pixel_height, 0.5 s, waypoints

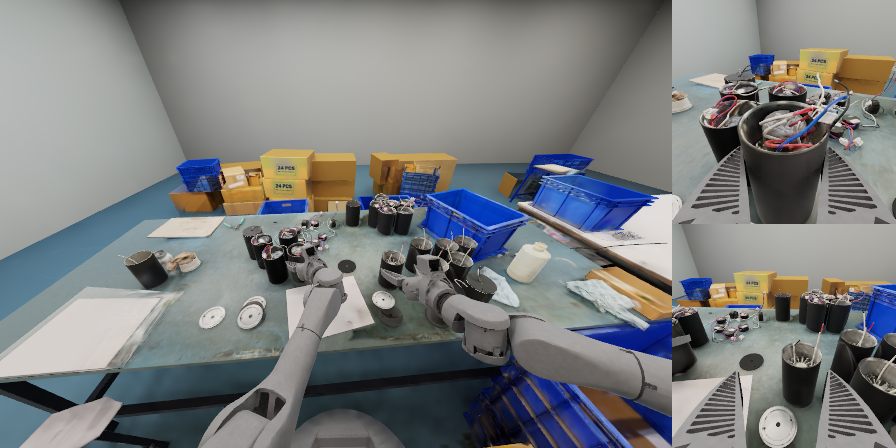R 220 509 482, -14 47 87, 99 0 16, 111. L -162 593 626, -45 43 78, 87 1 50, 103. Base. Camera 733, 0 55 84, 100 1 0

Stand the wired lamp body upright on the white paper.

R399270223500500500501 L332273142502567500458 B500500500
